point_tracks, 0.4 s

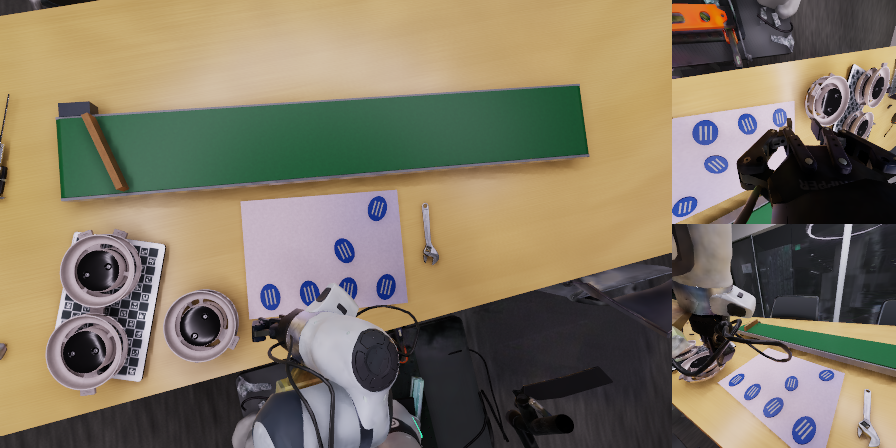R -125 193 745, -51 9 86, -86 0 -51, 40. Camera 893, 9 -6 -99
0: (297.9, 331.3, 0.642)
1: (286.5, 320.1, 0.760)
2: (257.8, 324.1, 0.730)

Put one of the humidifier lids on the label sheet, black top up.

0: (264.8, 341.6, 0.664)
1: (256.1, 327.9, 0.781)
2: (227.0, 331.7, 0.748)
